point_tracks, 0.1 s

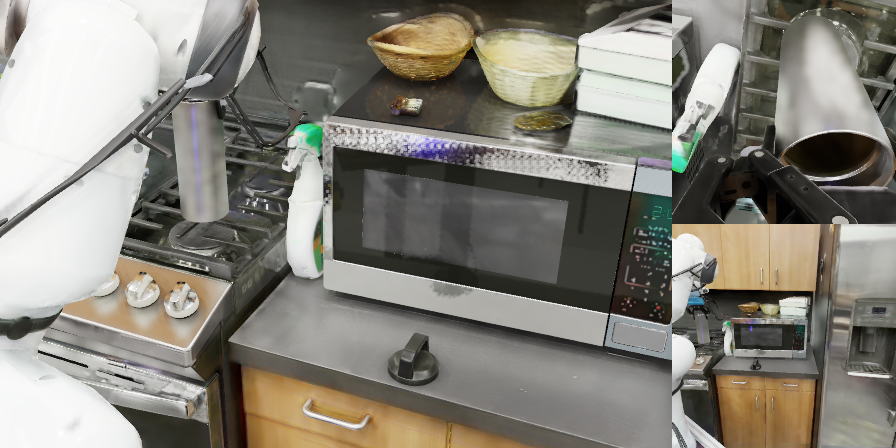R -209 -168 1300, 8 70 71, -98 -9 20, 75. Camera 780, 0 -88 -47
0: (180.3, 45.4, 1.214)
1: (227.2, 114.4, 1.290)
2: (167.5, 110.5, 1.309)

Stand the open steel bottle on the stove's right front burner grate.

0: (178.0, 39.6, 1.254)
1: (209.9, 106.0, 1.336)
2: (176.2, 103.9, 1.345)
